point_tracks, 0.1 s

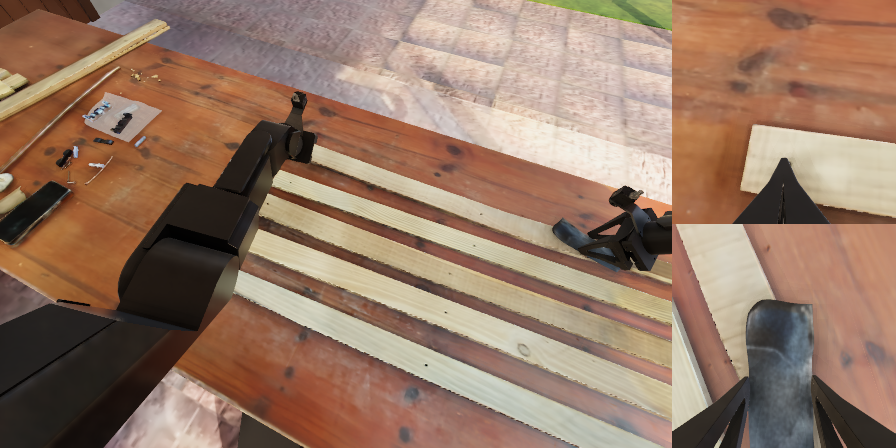R 509 37 597, -36 14 92, 71 -60 36, 46. L -81 -186 731, 20 -15 97, 95 27 -15, 0. Base. Camera 562, 0 -50 -87
0: (675.2, 236.7, 0.486)
1: (584.1, 253.2, 0.585)
2: (597.3, 232.4, 0.609)
10: (284.9, 142.0, 0.614)
11: (306.6, 148.9, 0.729)
12: (298.9, 147.0, 0.732)
base: (0.000, 0.000, 0.000)

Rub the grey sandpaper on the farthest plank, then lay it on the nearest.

0: (691.2, 243.8, 0.484)
1: (597.2, 257.4, 0.583)
2: (608.7, 238.4, 0.605)
10: (284.6, 146.2, 0.620)
11: (306.0, 153.5, 0.735)
12: (298.5, 151.6, 0.738)
